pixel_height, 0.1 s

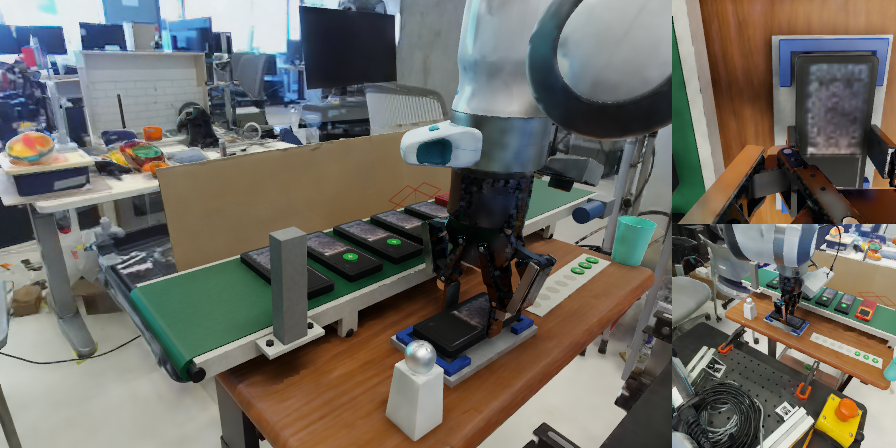R 152 266 407, 0 100 0, 60 0 -80, 53. Camera 295, 1 37 93, 100 -2 0

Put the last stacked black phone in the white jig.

R469316027500500500482
